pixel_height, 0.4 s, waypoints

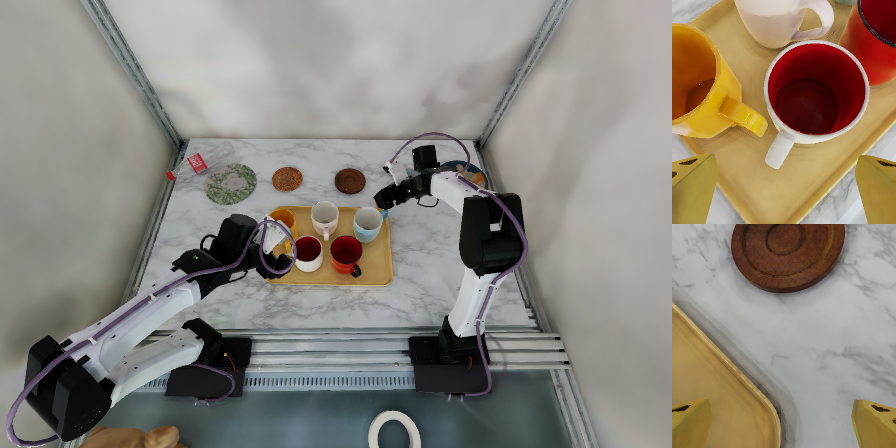R 163 780 561, -51 78 36, 74 18 65, 71. L -138 718 337, 48 73 48, 72 -1 -70, 69. Camera 852, 1 86 50, 100 -1 0

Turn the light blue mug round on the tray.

R392212067502463496501 L281251134500500500501
